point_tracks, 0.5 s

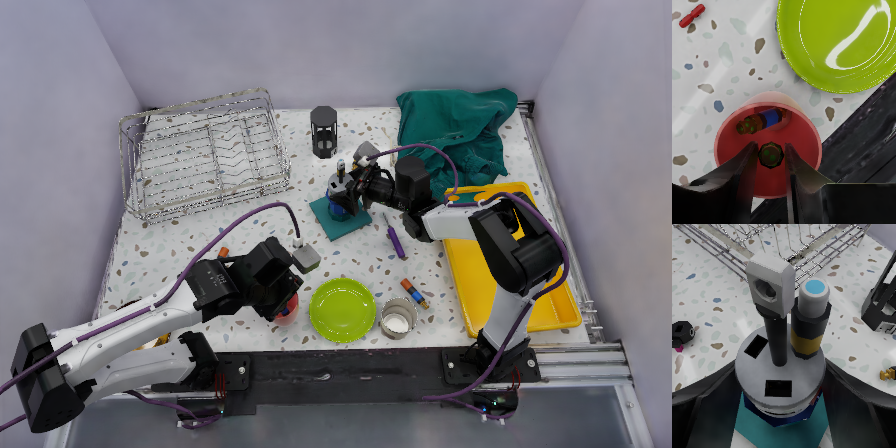R 8 -89 1002, -86 -33 39, 48 -76 43, 60. L -116 161 894, 37 13 92, 67 65 -36, 19. Camera 961, 0 -49 -87
0: (386.2, 201.7, 0.955)
1: (330.9, 198.6, 0.985)
2: (347.5, 173.5, 1.019)
10: (247.6, 303.8, 0.784)
11: (285.8, 308.4, 0.887)
12: (274.1, 295.0, 0.901)

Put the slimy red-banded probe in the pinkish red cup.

0: (386.1, 201.7, 0.955)
1: (335.2, 191.9, 0.994)
2: (343.3, 179.7, 1.011)
10: (248.5, 304.4, 0.795)
11: (284.4, 305.1, 0.900)
12: (278.5, 298.3, 0.908)
